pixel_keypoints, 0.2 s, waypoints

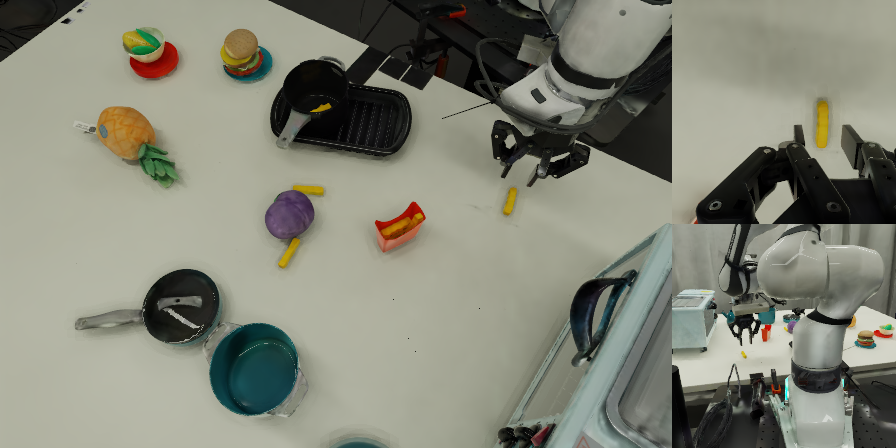R 289 -79 708, 0 44 90, 92 34 -17, 37. Camera 665, -1 -45 -89

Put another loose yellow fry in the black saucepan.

R717368499669431498702447499
